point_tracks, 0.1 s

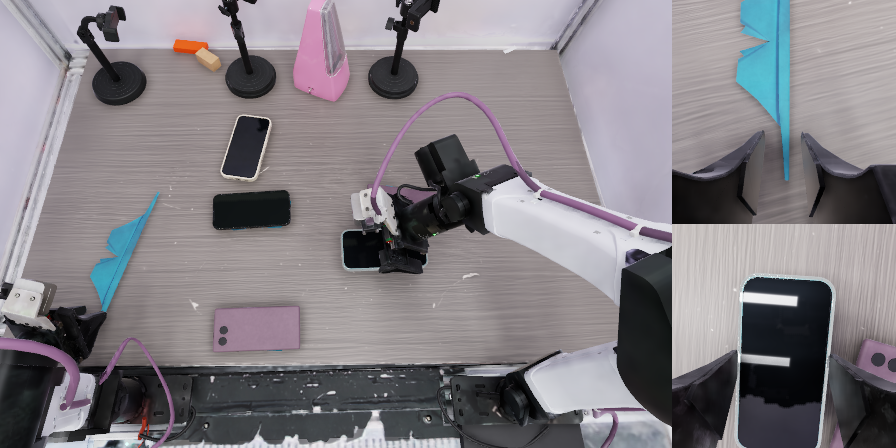R 78 40 691, -71 35 61, -11 -91 39, 76. L -410 148 659, 18 -58 80, 98 19 -8, 32. Camera 709, 1 -38 -92
0: (441.2, 222.6, 0.617)
1: (385.5, 273.6, 0.672)
2: (376.9, 222.0, 0.710)
10: (31.2, 377.9, 0.563)
11: (102.8, 316.7, 0.657)
12: (73.4, 310.2, 0.661)

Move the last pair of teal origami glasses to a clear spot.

0: (440.7, 222.3, 0.619)
1: (384.4, 268.3, 0.678)
2: (377.4, 225.4, 0.709)
10: (31.1, 377.9, 0.563)
11: (102.7, 316.8, 0.657)
12: (73.4, 310.3, 0.661)
